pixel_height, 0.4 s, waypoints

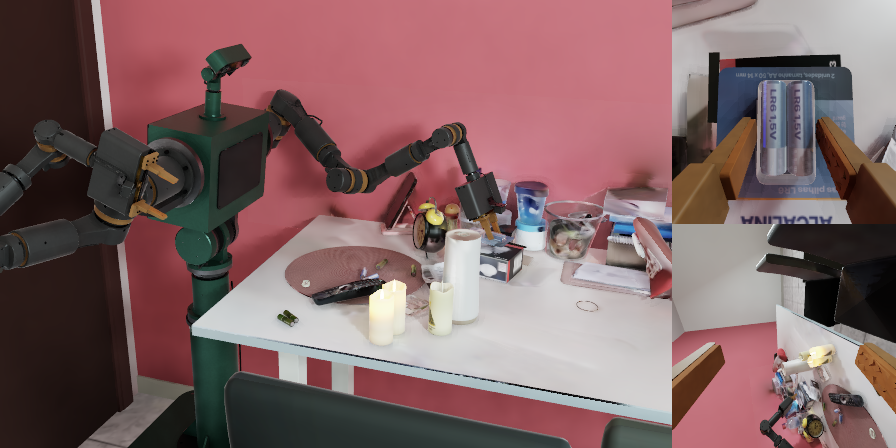R -321 446 1370, 87 37 -34, -34 93 13, 72. L 409 704 1865, 36 90 -26, -59 0 -81, 33. Camera 814, 0 34 94, 100 0 0

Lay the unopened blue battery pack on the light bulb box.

R165197369500500500500 L493236100500500500494
